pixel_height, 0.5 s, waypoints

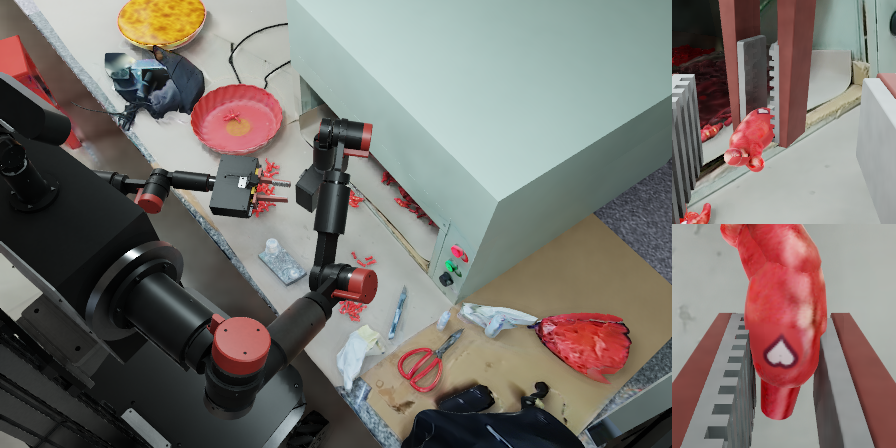R -32 1125 782, -4 99 15, 57 -10 82, 12. L -119 1096 785, 99 1 -13, -13 14 -98, 33. Camera 1248, 0 84 54, 100 0 0

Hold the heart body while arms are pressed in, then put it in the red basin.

R300193165499491504495 L284191152500500500501
